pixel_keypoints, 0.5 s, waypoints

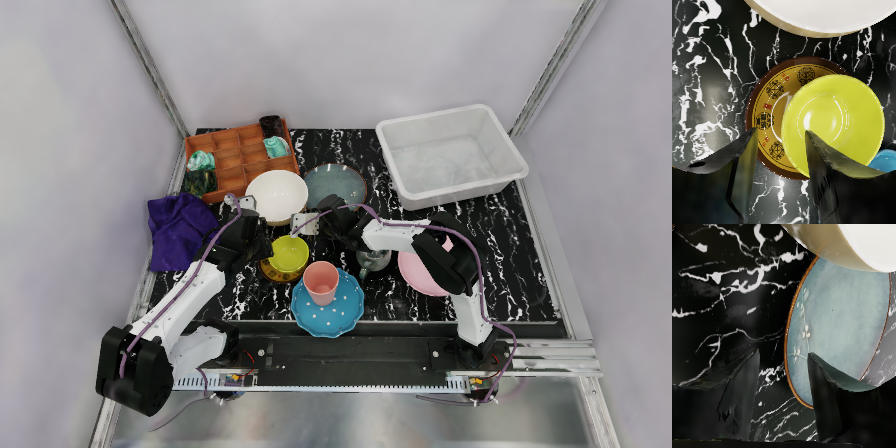R -21 -14 1083, -46 -16 87, 3 -99 -17, 39. L -196 59 978, 7 -22 97, 98 -19 -11, 35. Camera 975, -1 -51 -86

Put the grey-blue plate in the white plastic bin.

R512508519493509517493485519 L414554500436530500419536499
